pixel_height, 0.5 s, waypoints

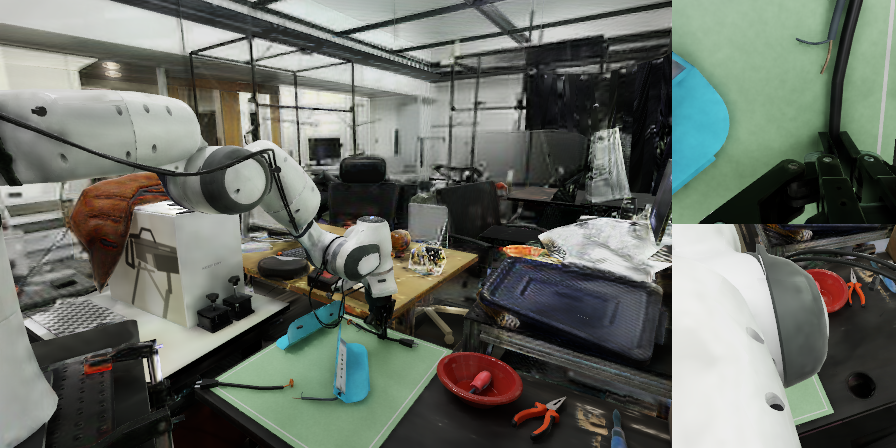R 119 535 909, 9 99 12, 62 -16 77, 10. Camera 552, 0 23 97, 100 2 0

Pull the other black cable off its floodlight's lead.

R387333028500500500490
